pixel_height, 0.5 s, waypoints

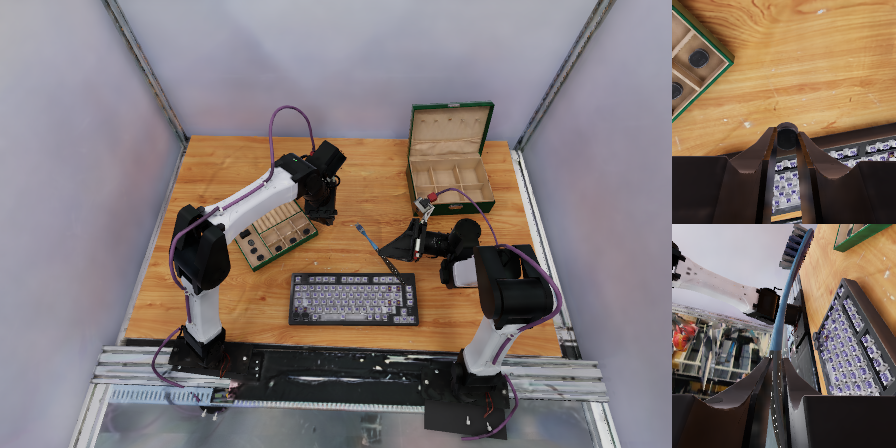R 95 804 403, -98 -2 19, 5 95 32, 9. L -43 822 505, 19 93 30, 98 -17 -12, 14. Camera 954, -2 86 51, 100 3 0

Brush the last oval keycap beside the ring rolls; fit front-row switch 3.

R383251150500499500491 L348219181513545483486
